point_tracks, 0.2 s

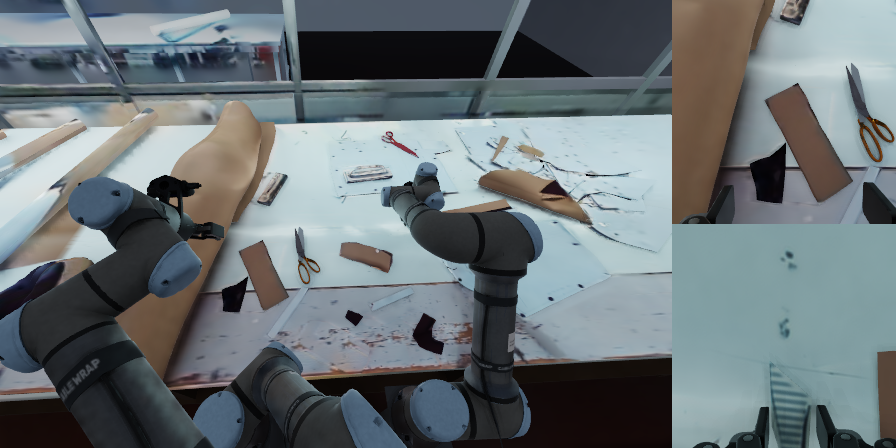R 341 -6 1245, -1 65 76, 98 -13 12, 36. L -342 35 680, -2 22 98, 100 -6 4, 88. Camera 961, 1 -64 -77
0: (415.2, 204.7, 1.154)
1: (403.4, 223.5, 1.242)
2: (414.8, 222.0, 1.249)
10: (175.1, 228.2, 0.563)
11: (223.1, 236.4, 0.682)
12: (180.3, 238.9, 0.678)

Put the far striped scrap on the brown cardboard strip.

0: (414.7, 205.5, 1.157)
1: (403.0, 224.2, 1.246)
2: (414.3, 222.6, 1.253)
